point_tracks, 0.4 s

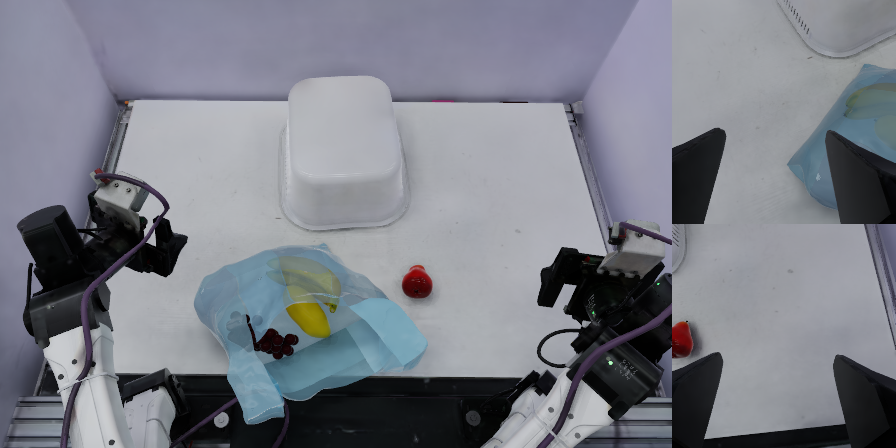R 363 79 779, 9 -54 84, 99 14 -1, 84. L -280 8 821, 38 -53 76, 91 34 -22, 73. Camera 974, -1 -51 -86
0: (602.6, 333.0, 0.679)
1: (541.0, 271.4, 0.780)
2: (609.3, 281.1, 0.779)
10: (107.0, 274.4, 0.730)
11: (185.7, 239.5, 0.811)
12: (137.1, 219.3, 0.832)

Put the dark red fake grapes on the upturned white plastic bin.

0: (566.0, 352.3, 0.699)
1: (486.9, 299.2, 0.779)
2: (547.0, 284.9, 0.802)
10: (107.0, 274.2, 0.730)
11: (185.4, 239.2, 0.811)
12: (137.1, 219.1, 0.831)
